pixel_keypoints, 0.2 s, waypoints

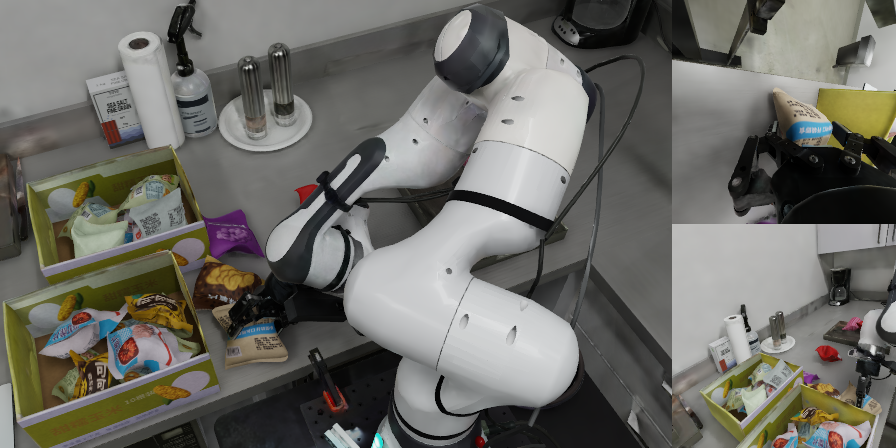R -158 208 1224, -53 75 40, -70 -13 -70, 88. Camera 1103, -1 -65 -76

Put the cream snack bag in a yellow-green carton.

R447599500436669498393668501
